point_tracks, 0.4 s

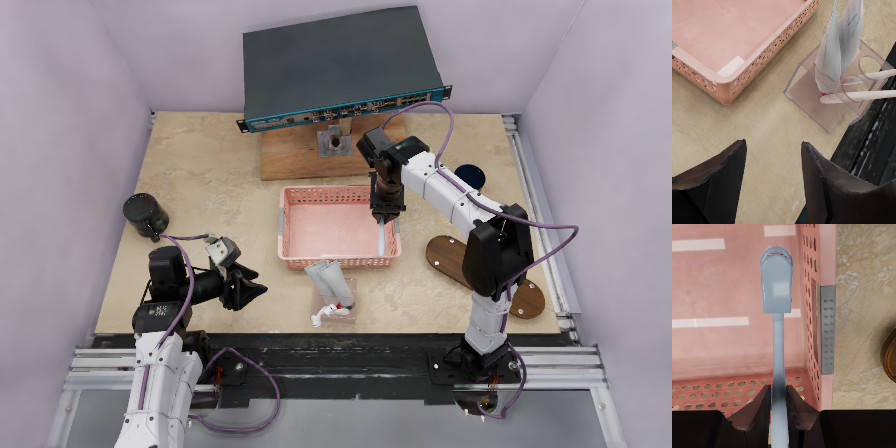R 110 -16 971, 0 28 96, 100 6 -2, 10. L -171 123 885, 81 -25 53, 56 57 -60, 42. Camera 970, 1 -48 -88
0: (388.7, 200.4, 0.856)
1: (376.2, 216.9, 0.972)
2: (388.6, 217.6, 0.971)
10: (202.4, 299.6, 0.821)
11: (263.5, 290.2, 0.866)
12: (250.7, 271.4, 0.903)

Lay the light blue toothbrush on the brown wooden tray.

0: (419.1, 202.8, 0.832)
1: (408.5, 220.5, 0.947)
2: (416.7, 223.7, 0.943)
10: (202.4, 299.6, 0.821)
11: (263.5, 290.2, 0.866)
12: (250.7, 271.5, 0.903)
